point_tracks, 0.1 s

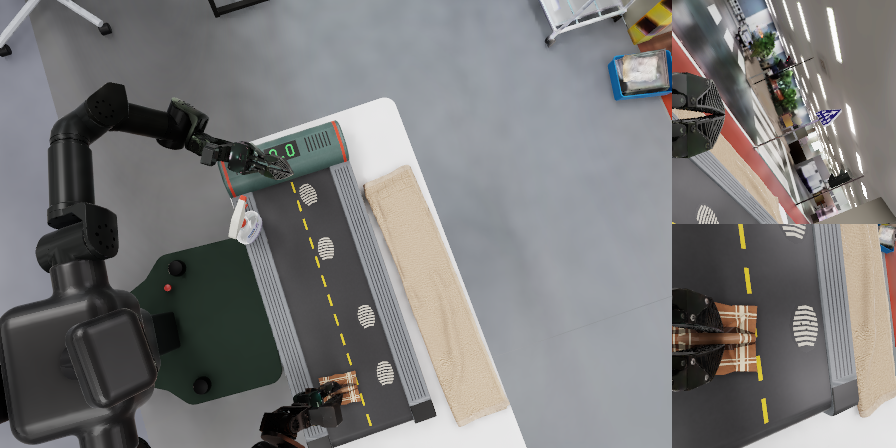R 8 472 1345, 56 -2 83, 19 98 -11, 12. L -125 -140 1292, 95 31 -7, -28 92 28, 0. Camera 1477, 1 -12 -99
0: (313.3, 405.8, 1.246)
1: (337.6, 385.8, 1.347)
2: (339.8, 397.2, 1.344)
10: (248.3, 158.8, 1.300)
11: (288.9, 175.6, 1.294)
12: (290.7, 168.5, 1.289)

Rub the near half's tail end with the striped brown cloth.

0: (318.0, 419.9, 1.242)
1: (342.8, 402.1, 1.343)
2: (343.9, 409.4, 1.340)
10: (248.3, 158.9, 1.301)
11: (288.9, 175.6, 1.294)
12: (290.7, 168.6, 1.289)
